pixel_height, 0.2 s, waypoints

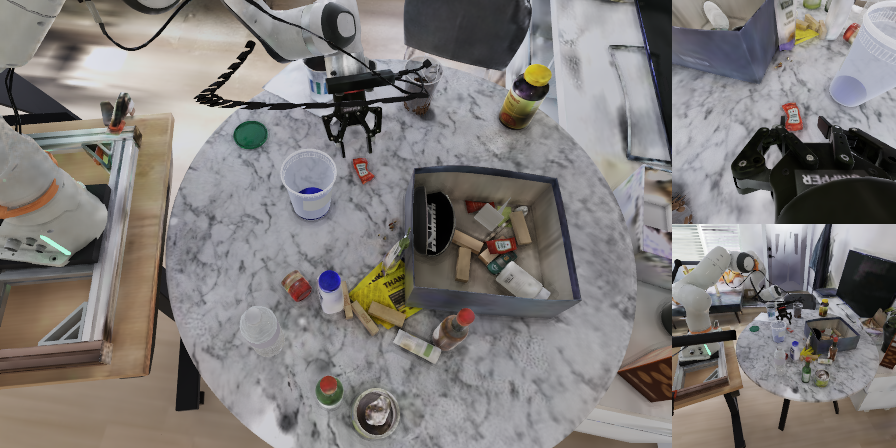R 52 834 617, 15 72 -67, -98 1 -20, 60. Camera 880, 0 89 45, 100 0 0

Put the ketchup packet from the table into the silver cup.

R361152041496497501499
